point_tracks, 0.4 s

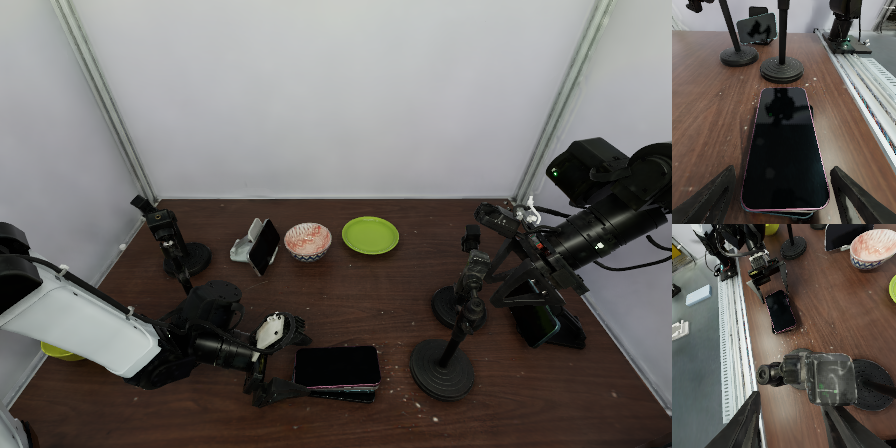R 225 89 451, -69 59 42, 22 -39 90, 53. L -56 243 553, 90 33 29, 3 62 -78, 85. Camera 583, 0 -77 -63
0: (582.4, 238.6, 0.400)
1: (502.1, 302.8, 0.418)
2: (490.5, 273.5, 0.484)
10: (234.7, 349.9, 0.518)
11: (301.8, 396.8, 0.512)
12: (305.0, 337.5, 0.594)

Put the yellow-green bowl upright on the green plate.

0: (586.7, 230.0, 0.395)
1: (501.3, 291.5, 0.416)
2: (489.3, 260.2, 0.480)
10: (233.5, 349.3, 0.516)
11: (300.5, 397.3, 0.509)
12: (304.0, 337.6, 0.593)
